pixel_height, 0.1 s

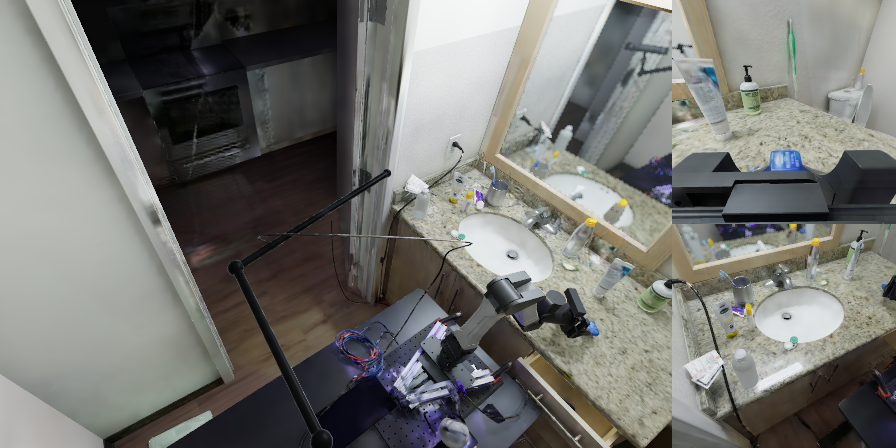R 849 1140 620, 99 11 -8, -8 0 -100, 46. Camera 1185, 0 72 70, 100 0 0

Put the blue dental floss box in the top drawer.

R587334057497491513490
